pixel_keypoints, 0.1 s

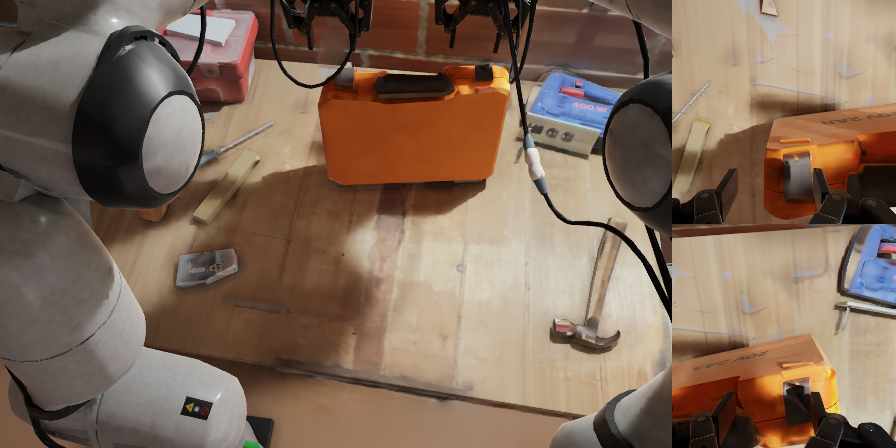R 224 -291 884, 7 52 85, 97 18 -19, 66. L -6 -295 898, 9 51 85, 98 9 -16, 66. Camera 915, -8 -52 -85

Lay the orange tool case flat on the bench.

R658146490617240490674246491 L497140513527233512479231510
